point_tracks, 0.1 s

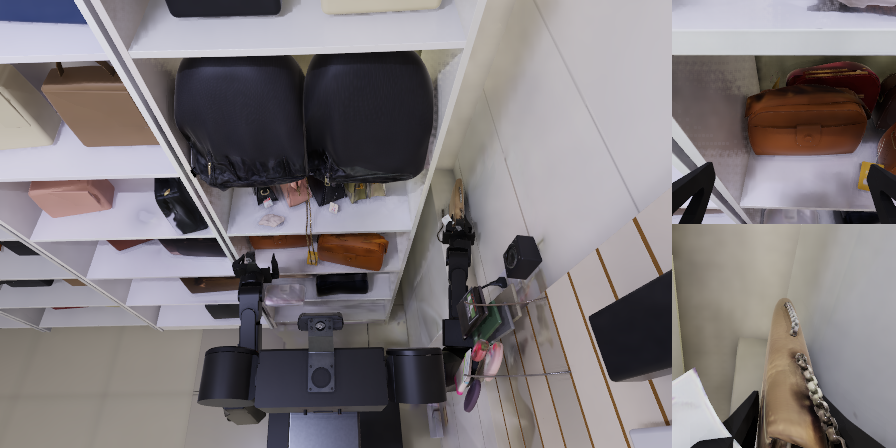R 422 -21 1328, 18 -82 55, 96 3 -27, 36. L -264 114 1317, -2 -63 77, 100 -3 0, 99. Camera 1446, -2 -51 -86
0: (458.2, 247.5, 1.262)
1: (450.0, 217.6, 1.335)
2: (467.1, 218.0, 1.320)
10: (253.5, 283.8, 1.224)
11: (276.1, 256.8, 1.317)
12: (241.2, 257.8, 1.317)

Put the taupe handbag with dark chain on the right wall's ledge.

0: (457.9, 247.7, 1.263)
1: (446.5, 217.8, 1.339)
2: (470.2, 218.4, 1.318)
10: (253.5, 283.7, 1.224)
11: (276.1, 256.7, 1.317)
12: (241.2, 257.7, 1.317)
